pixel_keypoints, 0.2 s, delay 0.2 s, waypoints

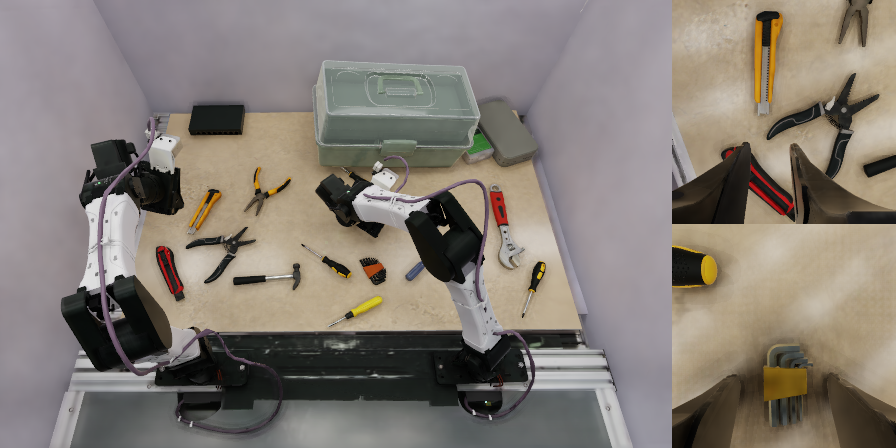R 91 -20 1100, 43 -14 89, 78 55 -28, 63. L -368 -53 928, 16 -17 97, 97 23 -12, 30. Camera 972, 0 -48 -88

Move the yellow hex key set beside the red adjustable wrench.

R515500504522480503544503504 L306475501348469501331461500
